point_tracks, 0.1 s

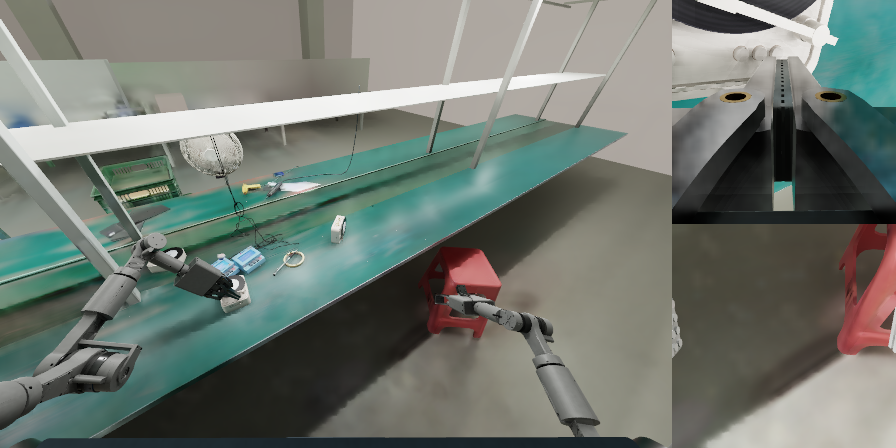R 431 277 886, -1 12 99, 100 -1 1, 81. L -365 260 836, 55 58 61, 66 -74 11, 0. Base. Camera 781, 0 -79 -61
0: (464.9, 302.4, 0.767)
1: (434.4, 295.6, 0.885)
2: (460.2, 295.3, 0.886)
10: (206.9, 281.2, 0.763)
11: (238.0, 293.0, 0.837)
12: (234.2, 297.3, 0.835)
base: (0.000, 0.000, 0.000)

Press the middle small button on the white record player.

0: (464.8, 302.4, 0.767)
1: (434.3, 295.6, 0.885)
2: (460.2, 295.3, 0.886)
10: (207.7, 281.4, 0.764)
11: (238.7, 293.2, 0.838)
12: (234.9, 297.4, 0.836)
